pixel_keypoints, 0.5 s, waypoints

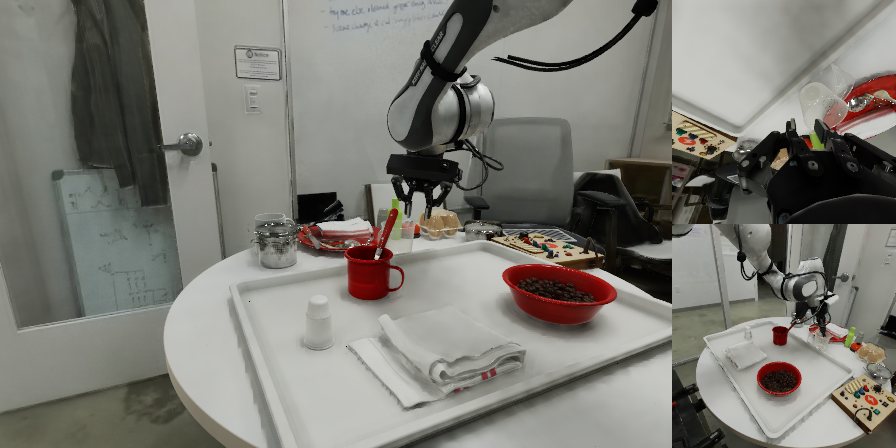R 191 -25 851, 4 82 57, -93 -18 32, 33. Camera 311, -1 -97 -25

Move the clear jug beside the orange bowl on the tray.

R581442528586510527568505524
